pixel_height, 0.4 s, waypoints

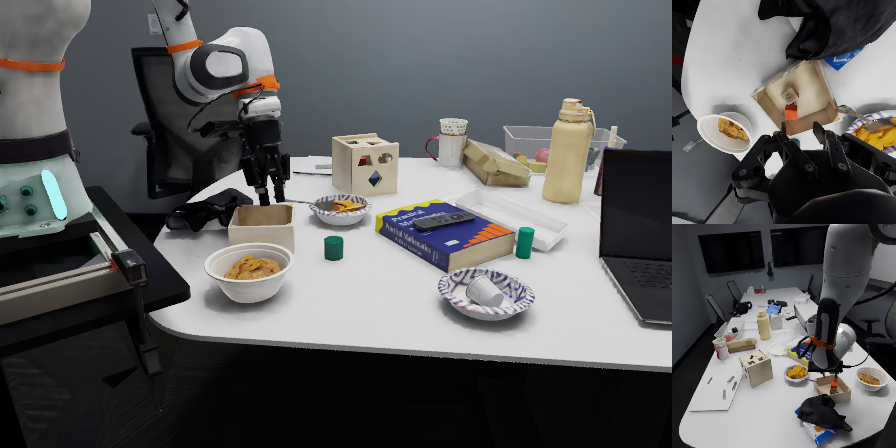R -134 353 993, 14 95 -26, 49 17 86, 52. Camera 449, 0 38 93, 100 0 0

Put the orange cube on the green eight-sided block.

R268200097499503501499
